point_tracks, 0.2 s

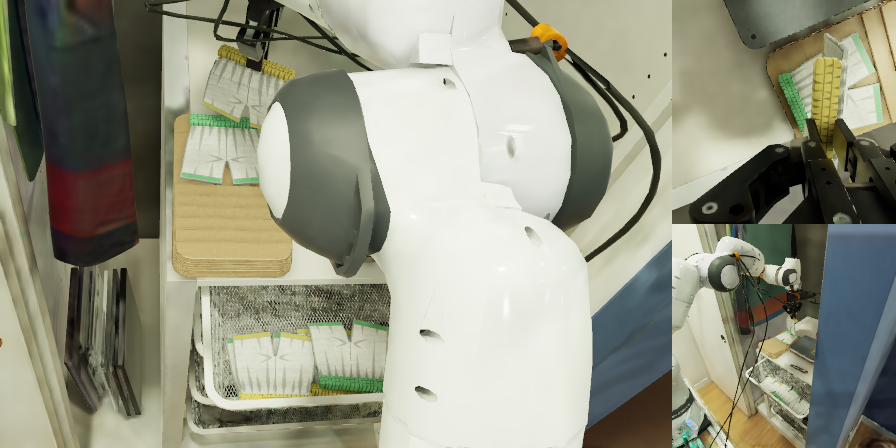R -105 -225 1001, -19 55 82, -29 76 -58, 17. Camera 885, 20 -55 -81
0: (268.3, -15.7, 0.903)
1: (262.5, 47.9, 1.012)
2: (252.9, 65.3, 0.990)

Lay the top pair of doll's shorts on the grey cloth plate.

0: (285.0, -18.8, 0.892)
1: (277.2, 52.2, 0.994)
2: (265.9, 57.8, 0.983)
